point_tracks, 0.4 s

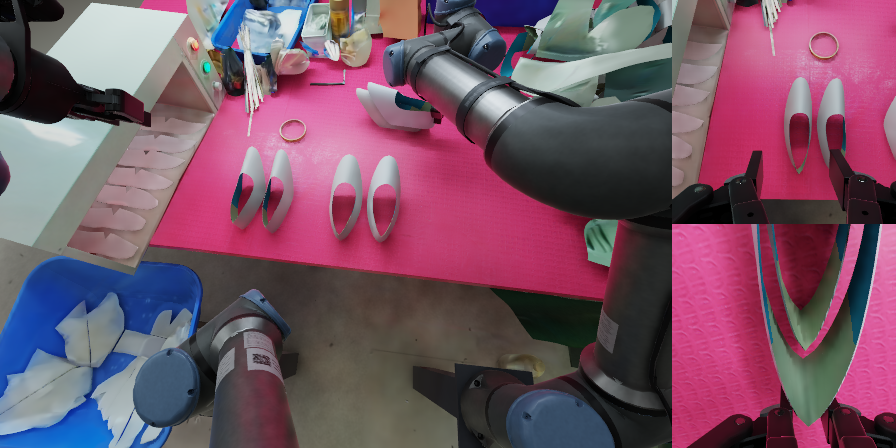R 299 -311 860, 19 46 87, 41 -84 35, 20. L -318 -162 454, 11 -8 99, 99 8 -11, 48. Camera 764, -6 -39 -92
0: (444.4, 80.7, 0.755)
1: (437.0, 121.9, 0.853)
2: (440.9, 112.1, 0.867)
10: (43.4, 89.7, 0.335)
11: (149.2, 119.0, 0.451)
12: (108.6, 117.4, 0.458)

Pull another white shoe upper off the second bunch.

0: (464.3, 53.0, 0.675)
1: (454.6, 99.3, 0.776)
2: (456.6, 94.0, 0.783)
10: (43.4, 89.6, 0.336)
11: (149.3, 119.0, 0.451)
12: (108.6, 117.4, 0.458)
